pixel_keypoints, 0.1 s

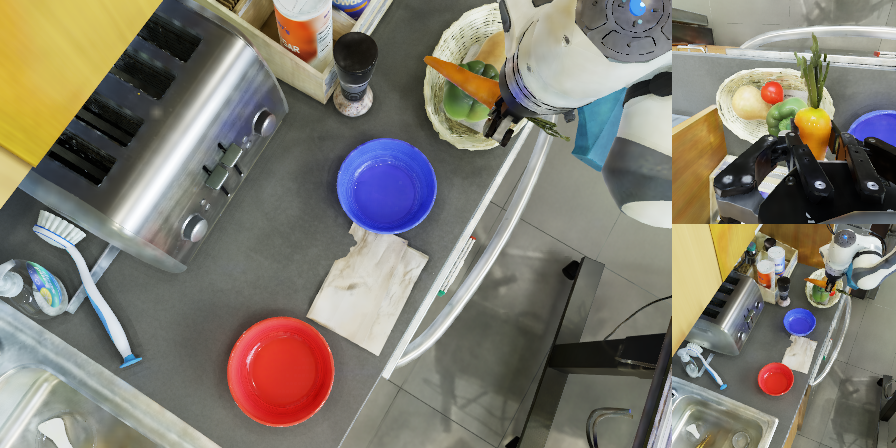R 210 -151 733, 3 -3 100, -49 87 4, 34. Camera 843, 0 -22 -98

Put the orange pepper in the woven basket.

R733225546704246538695267537
